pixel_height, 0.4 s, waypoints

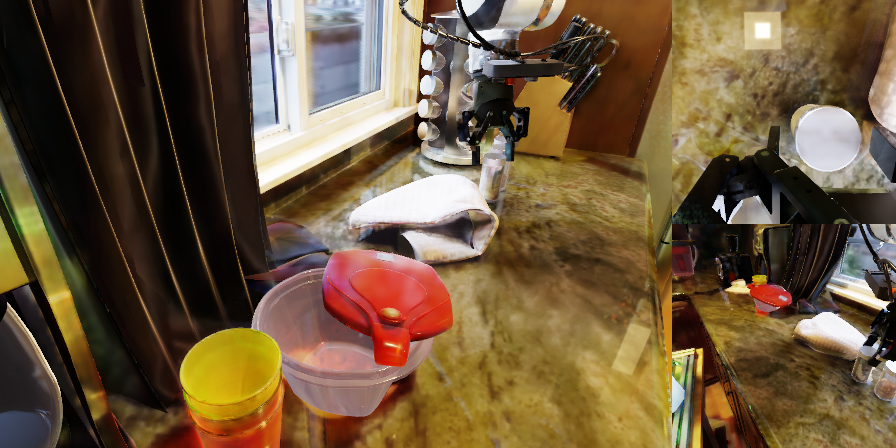R 308 287 794, 6 95 -29, -98 1 -19, 68. Camera 371, -1 47 88, 100 1 0

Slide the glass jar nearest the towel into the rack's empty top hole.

R494162082500499501501
